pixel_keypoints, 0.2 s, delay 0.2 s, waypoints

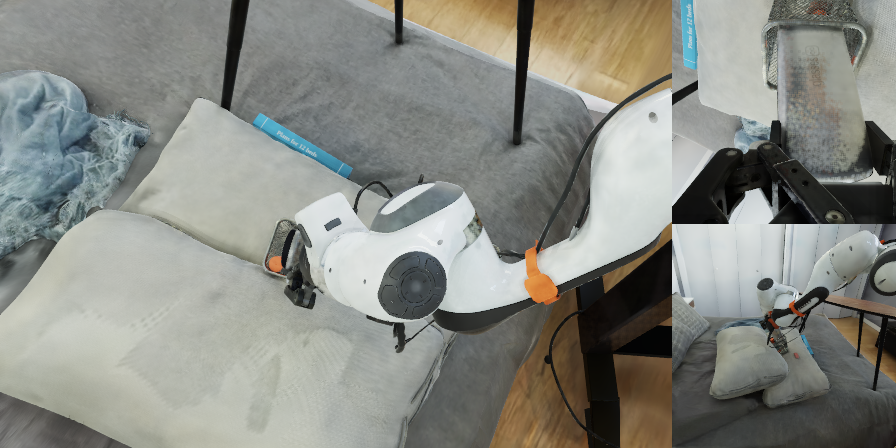R -61 41 891, -40 -6 92, -29 95 -6, 61. Camera 682, 0 -45 -89

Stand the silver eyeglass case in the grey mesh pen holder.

R495559568468526557460562560
